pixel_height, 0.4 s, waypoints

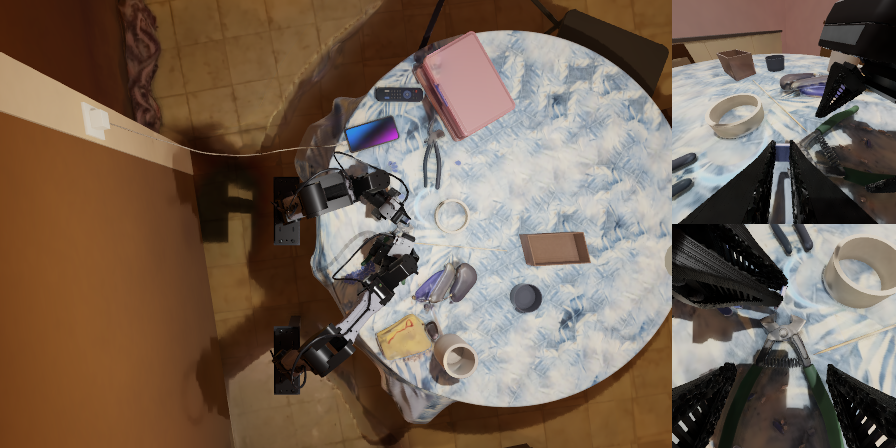R 240 1951 -85, 27 79 56, 91 -1 -42, 94. L 263 1932 -9, 76 29 -58, -62 7 -78, 17. Camera 1992, 3 100 -1, 100 -3 0

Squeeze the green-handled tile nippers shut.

R399241041503498498500 L405220058497502500484
